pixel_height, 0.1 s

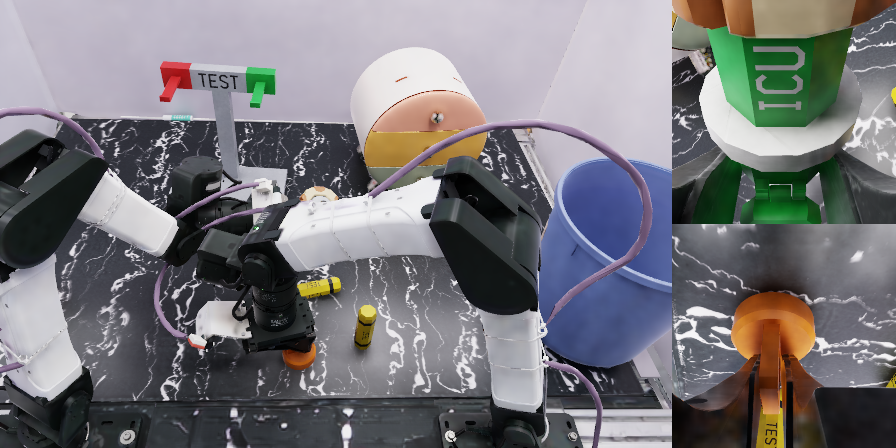R -18 670 384, -1 100 -1, -29 1 96, 9. L -29 611 579, 95 19 24, 12 47 -87, 46. Camera 708, 4 72 69, 100 -6 0

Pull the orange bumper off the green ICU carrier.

R299343038500500499539 L298224097500500500489
